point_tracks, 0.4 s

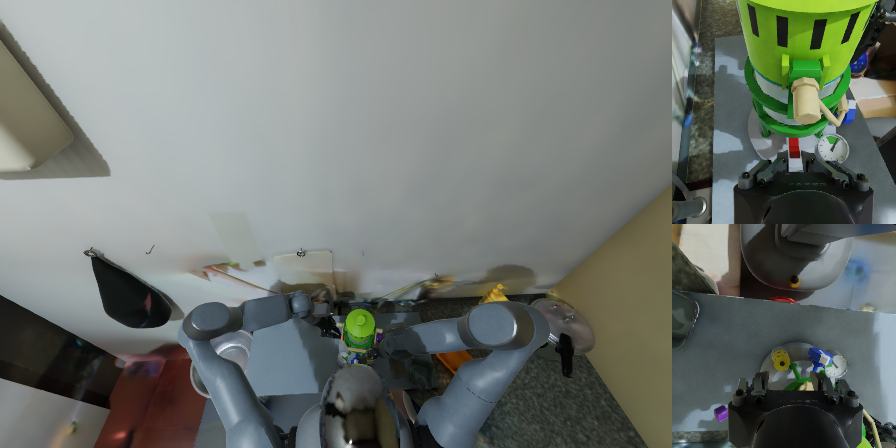R 154 534 1039, -16 55 82, -98 1 -20, 55. L 15 497 1141, 53 65 54, -15 70 -70, 18. Camera 1313, -1 -70 -72
0: (383.3, 351.7, 0.941)
1: (382.8, 354.9, 1.047)
2: (365.2, 356.9, 1.032)
10: (324.3, 324.0, 1.076)
11: (338.8, 340.3, 1.127)
12: (340.0, 331.7, 1.154)

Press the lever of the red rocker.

0: (366.0, 355.3, 0.940)
1: (371.5, 360.1, 1.039)
2: (352.8, 358.8, 1.040)
10: (324.5, 324.0, 1.076)
11: (339.0, 339.5, 1.130)
12: (340.0, 332.6, 1.151)
